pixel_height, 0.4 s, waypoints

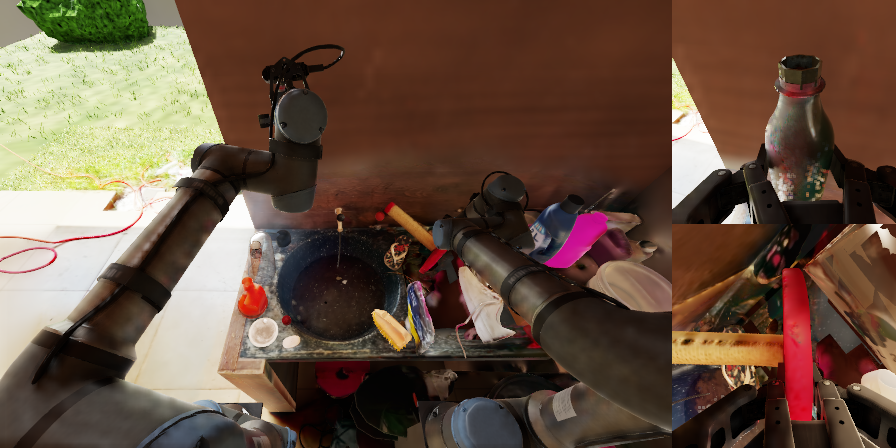R 383 745 572, -10 97 23, 75 23 -62, 23. L -123 333 644, -23 45 86, 97 0 26, 56. Camera 911, -1 75 66, 100 1 0

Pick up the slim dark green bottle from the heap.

R449243145500500500477 L288117578500500500460
